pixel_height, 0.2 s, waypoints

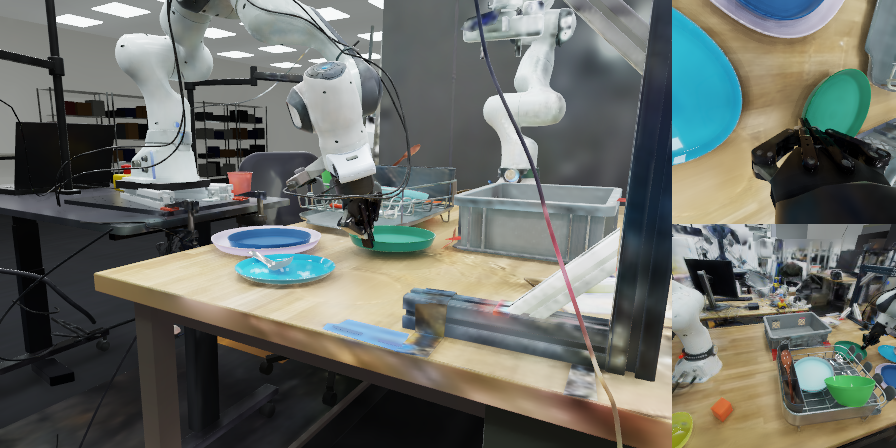R 64 200 922, 24 92 31, 56 -39 73, 3. Camera 237, 0 18 98, 100 0 0

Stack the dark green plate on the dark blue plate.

R357224071500499500497
